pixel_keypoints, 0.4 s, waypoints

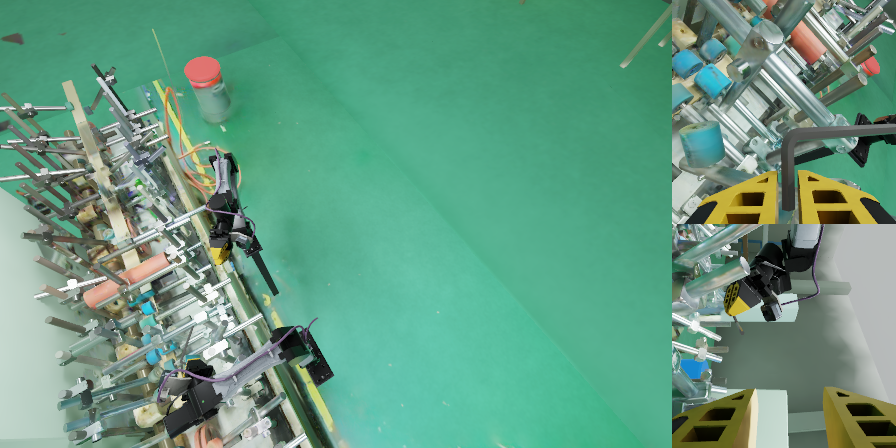R -392 117 1099, 4 79 -61, 9 -61 -79, 30. L -442 425 999, -60 -33 73, 34 -93 -15, 5. Camera 2270, 0 -48 -88

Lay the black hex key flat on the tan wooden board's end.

R389509499384559503381544495 L362774517353726518353733519
